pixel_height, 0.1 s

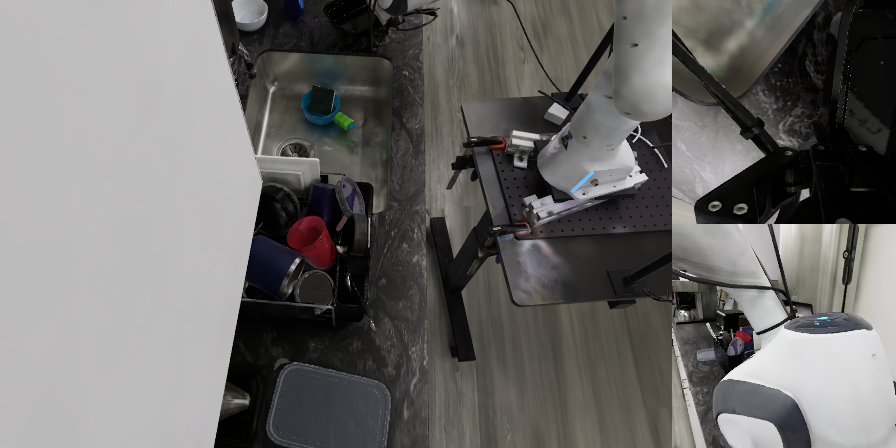R 121 855 1078, -18 95 26, -56 -32 77, 10. Camera 926, 0 89 46, 100 0 0

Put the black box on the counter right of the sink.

R378023071498501500490
